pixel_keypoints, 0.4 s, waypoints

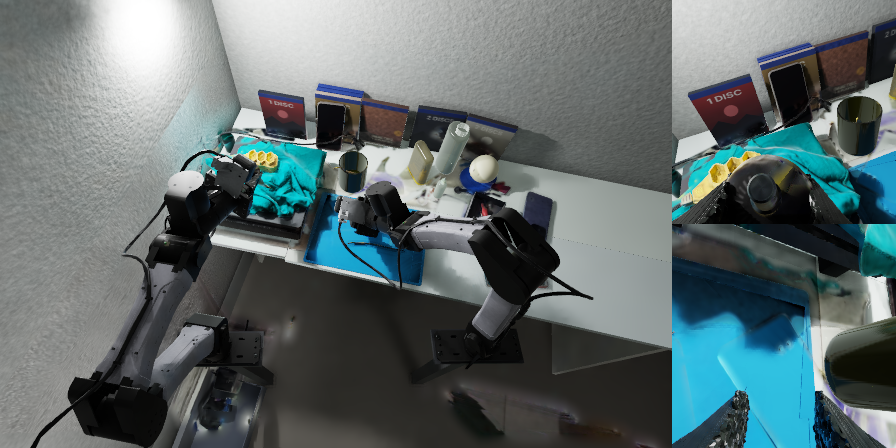R 46 -37 1010, -50 -21 84, 25 -97 -9, 35. L -178 -109 799, 43 -63 65, 84 54 -4, 31. Camera 946, 0 -47 -88

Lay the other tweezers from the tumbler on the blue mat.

R547476508511454483522424465 L381474500426432500408415500
